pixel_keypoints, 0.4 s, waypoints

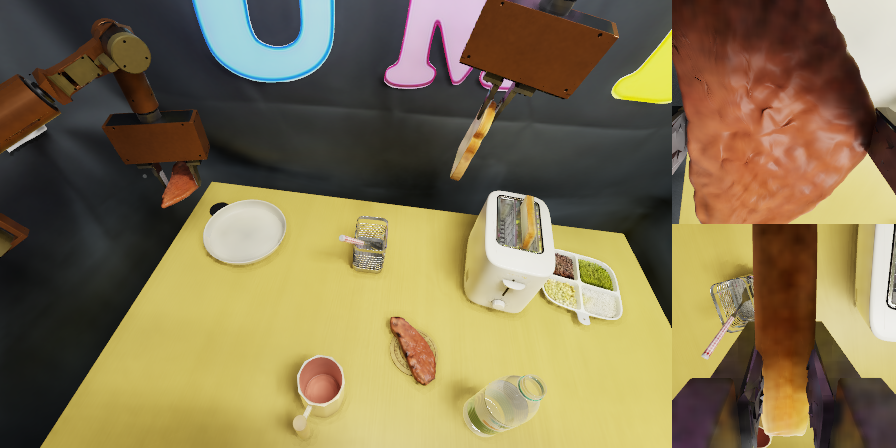R 245 -178 513, -13 56 82, 91 40 -13, 11. L -333 -93 689, 0 65 76, 99 -8 7, 60. Base. Head 0 50. Camera 686, -1 -65 -76

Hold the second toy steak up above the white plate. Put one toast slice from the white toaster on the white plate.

R674232552625334545636343548 L323364500363434500330438500 B500500499
